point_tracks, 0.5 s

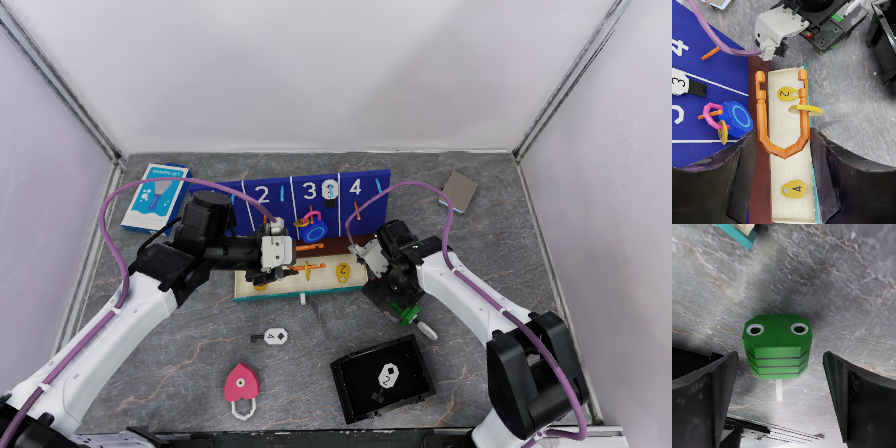R 150 177 851, -7 40 91, 70 -63 33, 80. L -81 65 717, 86 7 50, 6 97 -24, 46. Camera 877, 1 -47 -88
0: (417.9, 290.7, 0.742)
1: (388.8, 319.7, 0.835)
2: (417.5, 288.2, 0.868)
10: (228.6, 256.7, 0.657)
11: (293.3, 276.1, 0.709)
12: (292.2, 241.2, 0.725)

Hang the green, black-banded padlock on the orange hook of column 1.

0: (416.8, 295.5, 0.759)
1: (388.6, 323.8, 0.851)
2: (416.6, 292.8, 0.885)
10: (228.6, 256.7, 0.657)
11: (292.9, 263.7, 0.715)
12: (292.6, 253.2, 0.720)
